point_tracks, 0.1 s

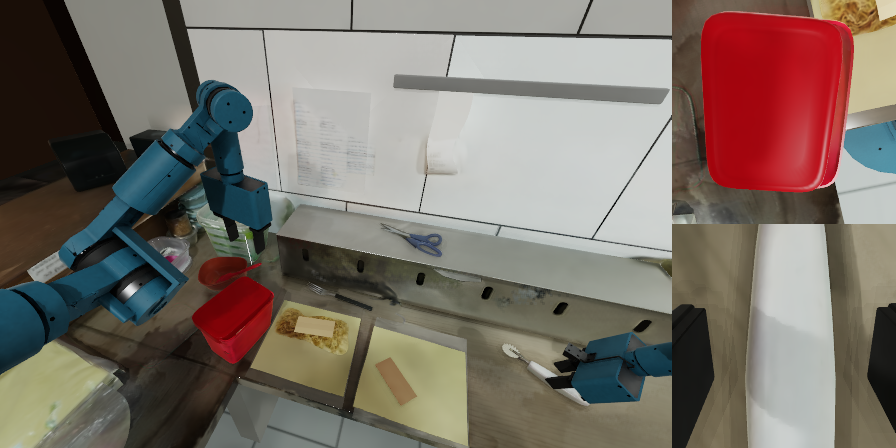R 500 338 653, -30 54 79, 74 -39 54, 46. L -200 37 648, -1 81 59, 86 31 -41, 72. Base. Camera 689, 1 -81 -58
0: (615.0, 366.7, 0.558)
1: (553.8, 384.8, 0.635)
2: (563.4, 365.3, 0.670)
10: (236.3, 193.8, 0.577)
11: (262.0, 247.8, 0.629)
12: (231.7, 233.9, 0.667)
base: (0.000, 0.000, 0.000)

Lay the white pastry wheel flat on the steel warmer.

0: (612.9, 369.5, 0.562)
1: (552.4, 387.2, 0.639)
2: (562.0, 367.6, 0.675)
10: (236.2, 193.8, 0.577)
11: (261.9, 247.8, 0.629)
12: (231.7, 234.0, 0.667)
